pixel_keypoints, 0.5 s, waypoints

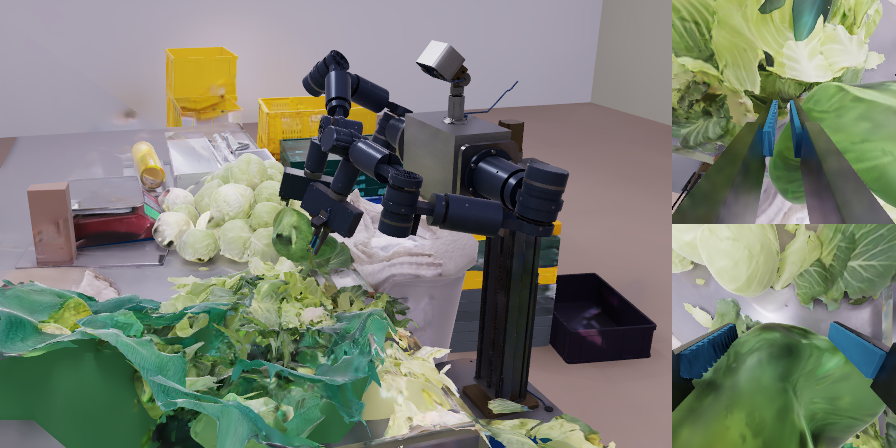R -103 3 2044, -24 87 44, 97 21 12, 87. L -60 67 1901, -39 86 34, -73 -51 45, 12. Camera 880, 0 -94 -34

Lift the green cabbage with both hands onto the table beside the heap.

R463463524431508513460516532 L496504550470550546481561553
